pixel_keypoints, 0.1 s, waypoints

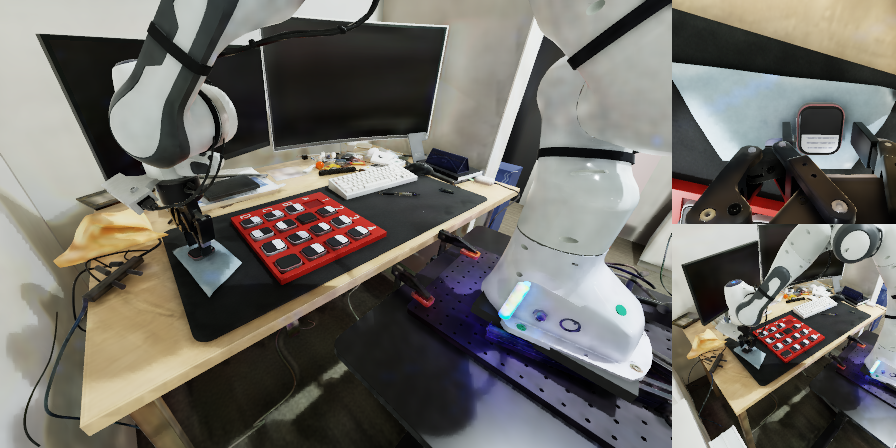R -302 49 577, -1 86 52, -79 -32 53, 56. Camera 368, 1 -86 -52

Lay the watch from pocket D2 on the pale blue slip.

R358438493383525490364506497
